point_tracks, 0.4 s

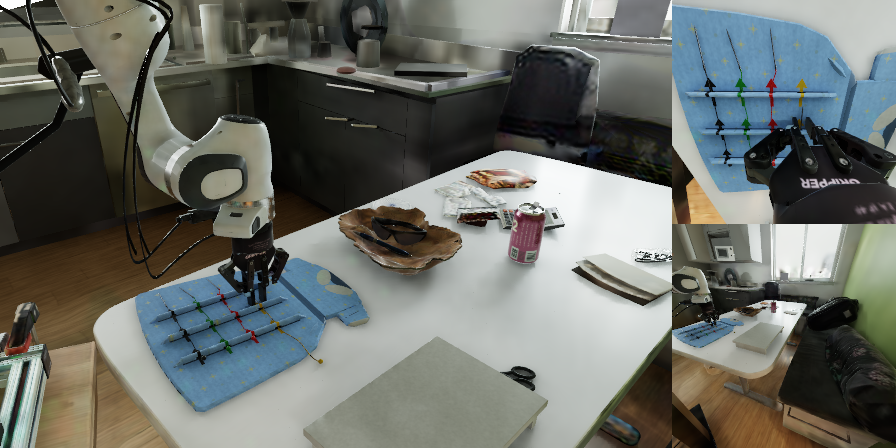R -150 140 975, 0 90 44, 84 -24 49, 20. Camera 572, 0 -90 -44
0: (252.7, 242.3, 0.922)
1: (247.3, 301.3, 0.965)
2: (266.7, 294.7, 0.985)

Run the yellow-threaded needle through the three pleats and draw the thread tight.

0: (252.7, 243.0, 0.923)
1: (248.8, 301.6, 0.967)
2: (264.8, 296.2, 0.983)
